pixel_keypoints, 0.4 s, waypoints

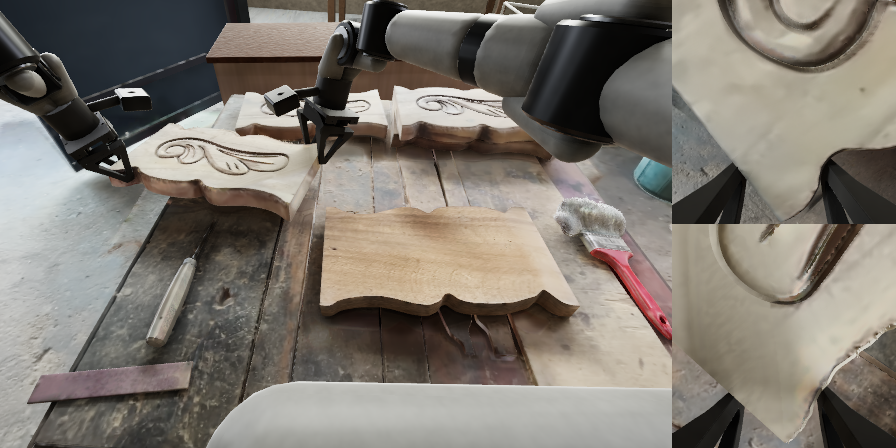R -34 -132 609, -25 78 58, -52 -61 59, 46. L -373 -95 581, 18 57 80, 63 56 -54, 45. Base. Camera 407, 1 -69 -72

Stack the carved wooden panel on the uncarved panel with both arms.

R521278451505389474499380434 L241327431302424462297416421 B500500500
